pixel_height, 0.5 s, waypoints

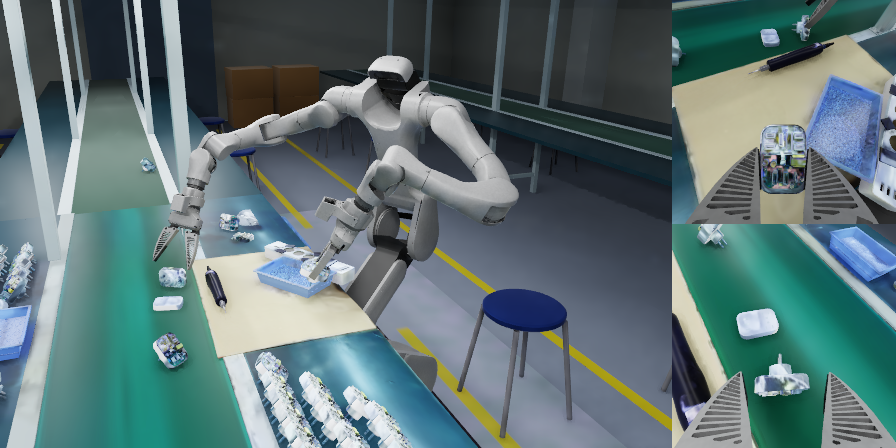R -510 763 1746, -25 84 -49, -96 -15 23, 104. L -55 708 1574, -52 84 16, 17 -8 98, 60. Base. Camera 840, 0 34 94, 100 0 0

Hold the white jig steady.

R182249111501488499494 L317260133497516492493
